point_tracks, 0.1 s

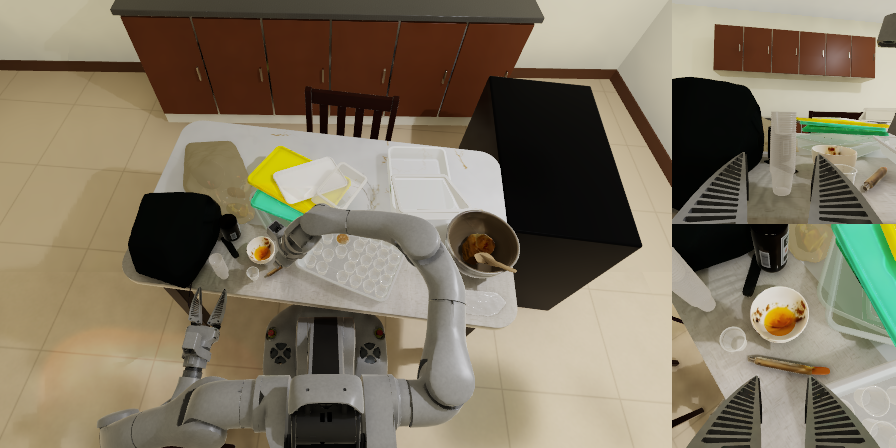R -181 121 1335, -27 29 92, 67 -63 40, 53. L -415 230 1304, 9 -89 44, 100 9 -3, 75. Camera 1322, 3 -52 -85
0: (289.0, 251.8, 1.224)
1: (275.5, 266.6, 1.320)
2: (290.9, 252.5, 1.349)
10: (203.2, 329.0, 1.251)
11: (225.9, 294.0, 1.303)
12: (197.9, 291.4, 1.306)

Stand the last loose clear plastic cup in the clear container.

0: (267.6, 259.8, 1.213)
1: (255.6, 272.3, 1.312)
2: (273.4, 259.7, 1.338)
10: (203.1, 328.9, 1.251)
11: (226.1, 294.1, 1.303)
12: (197.8, 291.4, 1.306)
